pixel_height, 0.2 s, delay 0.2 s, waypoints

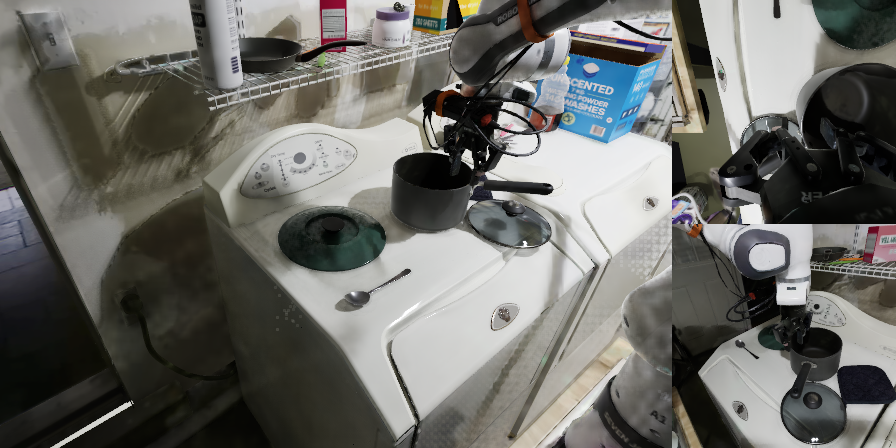R 277 419 767, -2 100 -2, -56 1 83, 51. Camera 567, 0 58 81, 100 -1 0

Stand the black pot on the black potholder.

R466177146502501498499
